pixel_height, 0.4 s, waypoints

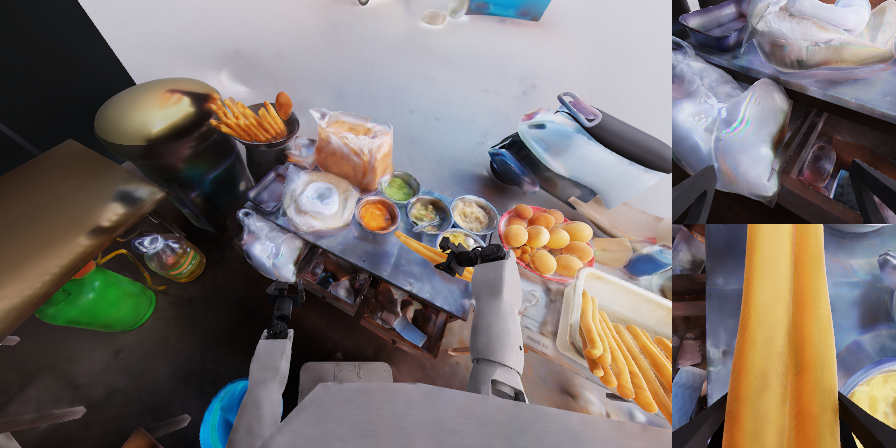R 410 822 354, -41 85 33, 55 -5 84, 62. L -183 878 286, 0 34 94, 100 0 0, 89. Base. Camera 993, 0 85 53, 100 0 0

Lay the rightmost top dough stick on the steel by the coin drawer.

R428260145498494503498 L289281116500501500500
